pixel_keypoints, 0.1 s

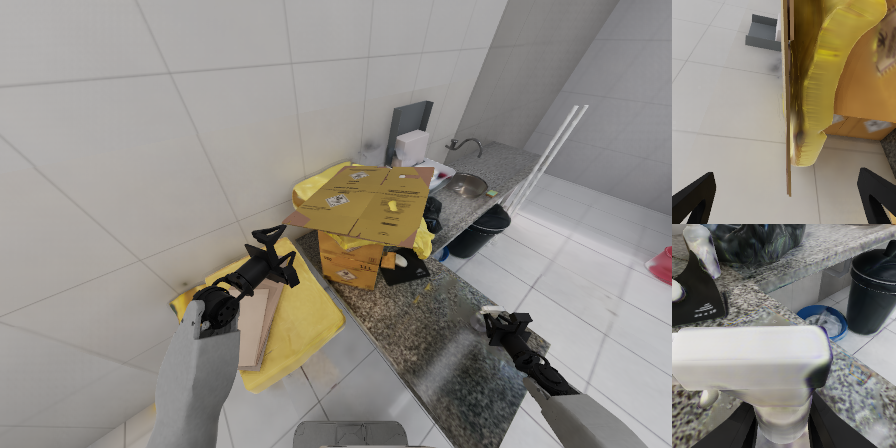R 538 319 696, 5 -40 91, 100 3 -4, 30. L -129 47 529, 50 -54 68, 13 82 56, 89. Base. Camera 830, 0 -72 -70

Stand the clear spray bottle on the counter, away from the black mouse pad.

R682699490651646491658647493 L416574500457550504445499496 B500500500
